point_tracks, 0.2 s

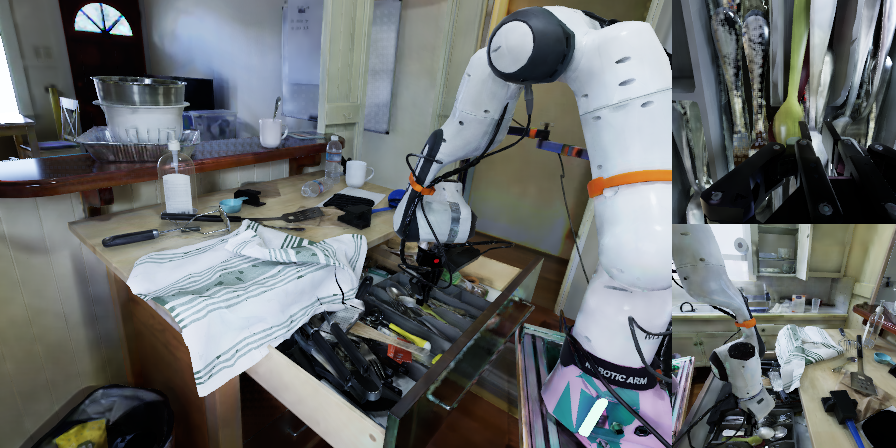R 240 210 1056, -7 92 38, -72 22 -66, 19. Camera 442, 6 -93 -37
0: (429.6, 261.3, 1.010)
1: (426.6, 297.2, 1.069)
2: (418.5, 302.2, 1.043)

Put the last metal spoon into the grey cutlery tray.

0: (430.1, 258.4, 1.007)
1: (427.1, 294.5, 1.066)
2: (418.8, 299.5, 1.039)
